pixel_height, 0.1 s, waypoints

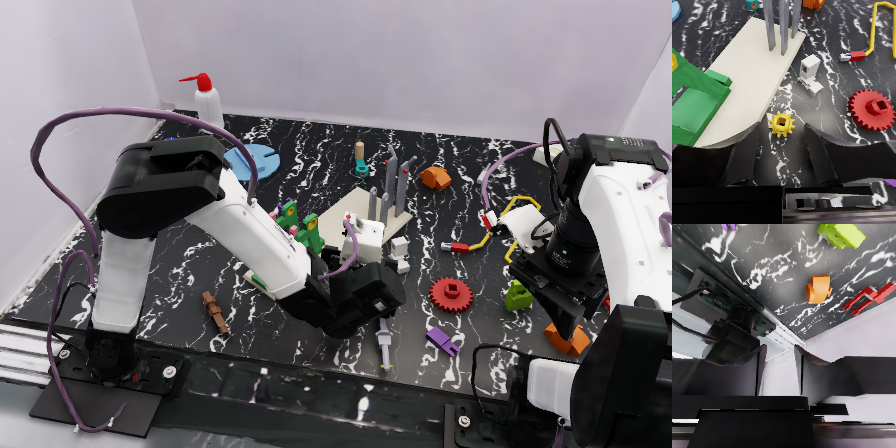R 316 558 405, 3 100 5, 77 -6 64, 45. L 44 687 570, 24 38 89, 96 0 -27, 69. Camera 716, 0 69 72, 100 0 0

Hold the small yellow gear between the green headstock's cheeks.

R571317158499499500501 L361282030500499500501
